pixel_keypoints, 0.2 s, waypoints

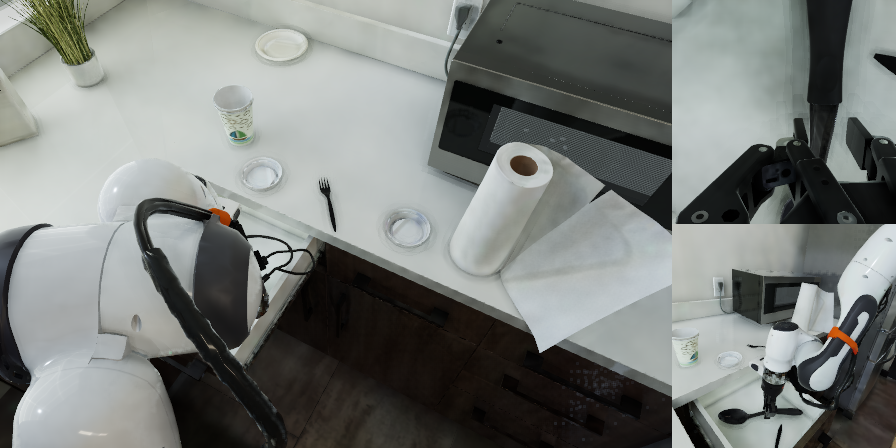R -244 117 1044, 0 51 86, -89 39 -23, 36. Camera 799, 0 -58 -81

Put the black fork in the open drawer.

R381525512403554512383568514
